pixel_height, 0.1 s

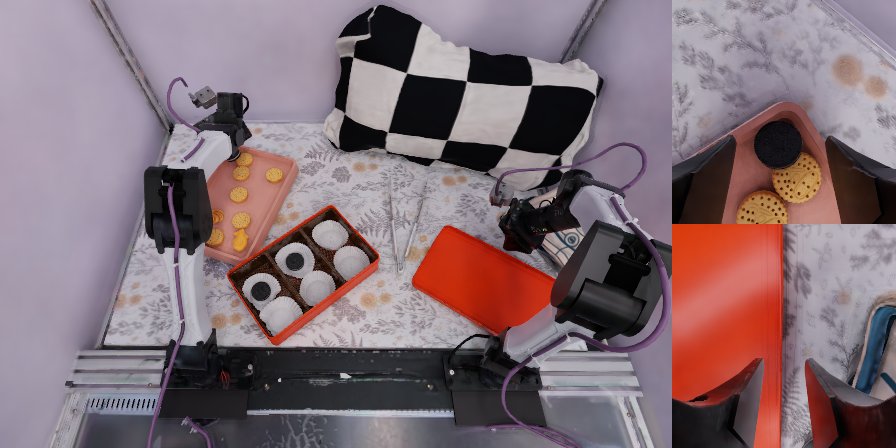R 402 783 411, -41 86 29, 55 -2 84, 34. L -326 760 726, -47 56 68, 78 -10 62, 65. Camera 857, -2 86 51, 100 2 0

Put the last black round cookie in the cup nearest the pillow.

R509240073500500500499 L227142092498495496493
